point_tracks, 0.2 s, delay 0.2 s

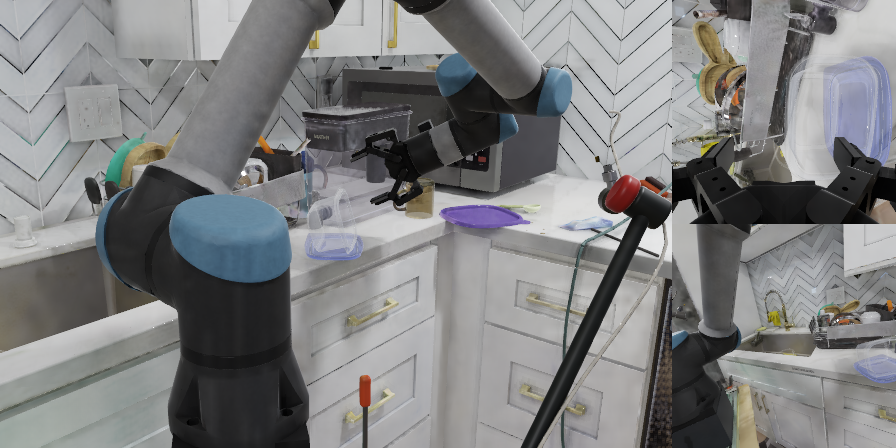R 55 -86 1262, -87 37 31, 44 87 21, 85. Camera 410, 0 -96 -27
0: (420.0, 155.2, 1.225)
1: (352.1, 155.9, 1.251)
2: (375.4, 203.4, 1.273)

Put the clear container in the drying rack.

0: (424.7, 160.9, 1.228)
1: (357.0, 159.6, 1.255)
2: (378.9, 207.2, 1.279)
